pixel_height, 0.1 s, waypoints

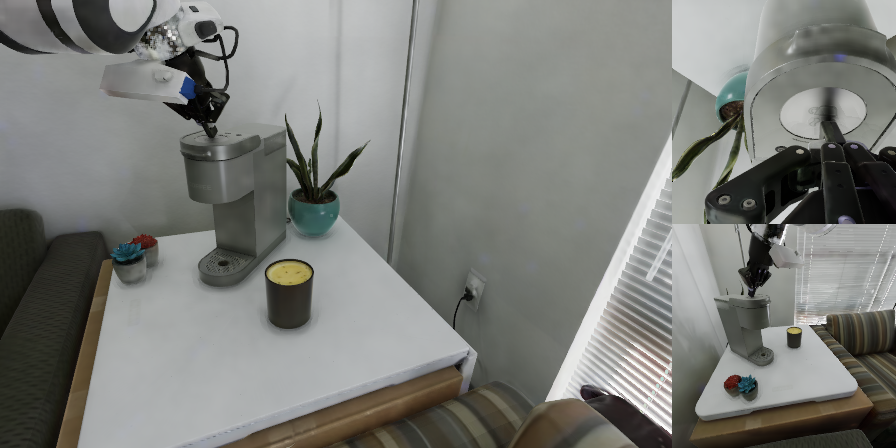R -226 159 691, 15 85 51, -96 1 28, 0. Camera 478, 2 44 90, 100 -6 0

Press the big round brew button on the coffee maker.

R206121339496504502501
